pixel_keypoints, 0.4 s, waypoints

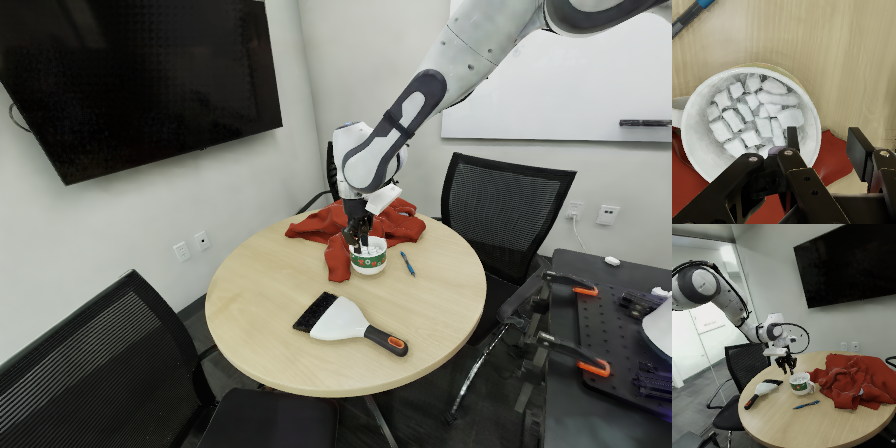R 75 66 803, 14 88 46, -57 45 -69, 40. Camera 570, -11 -87 -47

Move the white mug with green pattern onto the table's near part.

R520497528529540531518558524
